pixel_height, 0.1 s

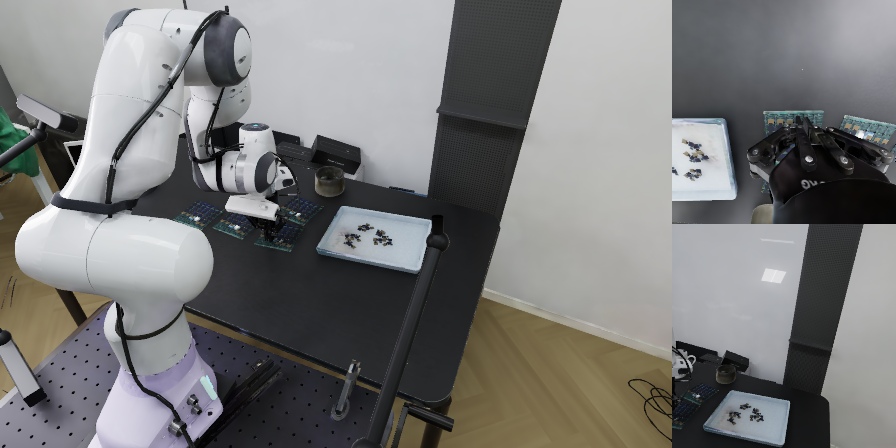R -201 835 974, 0 100 -1, -95 0 31, 9. Camera 862, -1 63 78, 100 1 0

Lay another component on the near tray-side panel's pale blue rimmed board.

R270237027500500500491
